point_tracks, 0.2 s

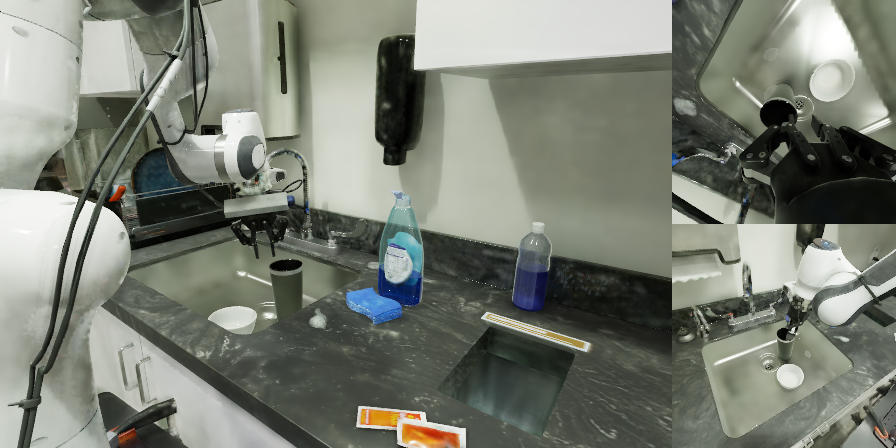R -177 70 998, 8 90 43, -99 12 -8, 37. Camera 405, -1 -96 -28
0: (257.4, 208.2, 0.946)
1: (276.6, 250.6, 1.000)
2: (253.7, 253.6, 0.996)

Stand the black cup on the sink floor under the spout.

0: (258.8, 208.8, 0.961)
1: (278.6, 250.1, 1.016)
2: (255.8, 253.5, 1.011)
